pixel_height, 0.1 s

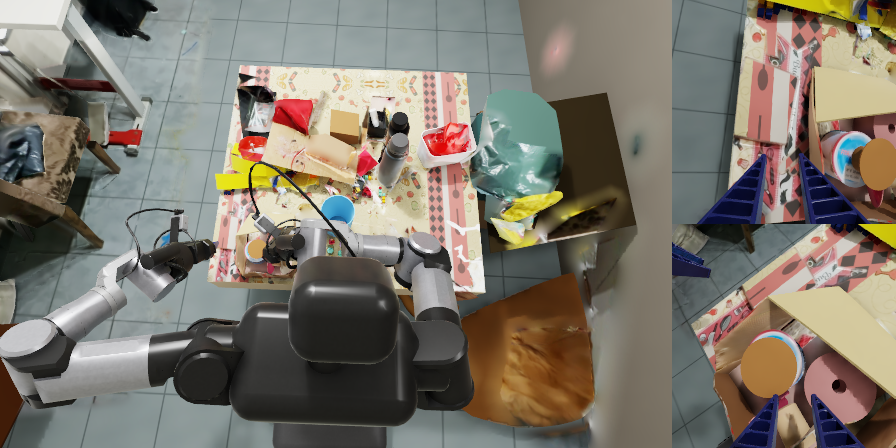R -182 1096 298, -54 80 25, 59 15 79, 29. L -356 1095 301, 24 81 53, 95 -30 3, 29. Camera 1206, 1 95 31, 100 -1 0

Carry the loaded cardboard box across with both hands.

R274244110490516497499 L218244111502500499499
